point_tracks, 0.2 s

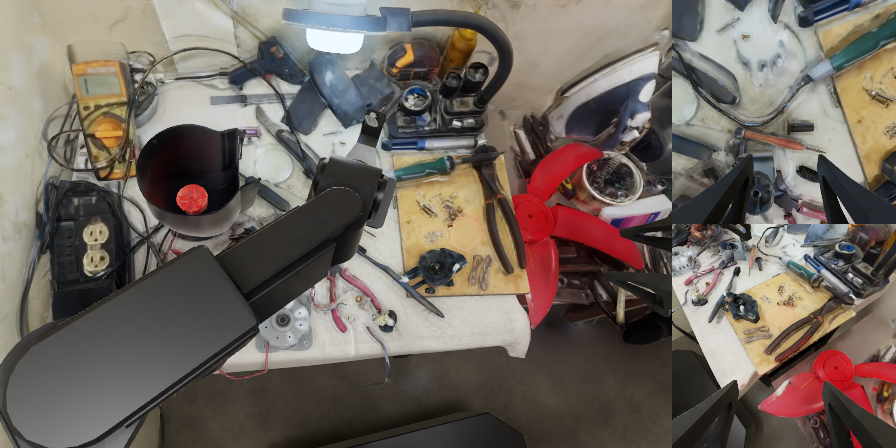R 366 40 611, -70 -15 70, 51 -78 35, 65. L 24 -38 692, 5 1 100, 95 30 -5, 50. Base. Camera 716, 7 -36 -93
0: (744.5, 276.3, 0.527)
1: (612.2, 282.8, 0.596)
2: (632.4, 229.1, 0.626)
10: (350.8, 190.5, 0.572)
11: (375.5, 204.7, 0.690)
12: (329.4, 190.2, 0.694)
base: (0.000, 0.000, 0.000)

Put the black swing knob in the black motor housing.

0: (744.4, 276.2, 0.527)
1: (612.1, 283.1, 0.596)
2: (632.5, 228.8, 0.626)
10: (356.6, 191.6, 0.575)
11: (380.5, 205.8, 0.693)
12: (334.4, 190.3, 0.697)
base: (0.000, 0.000, 0.001)
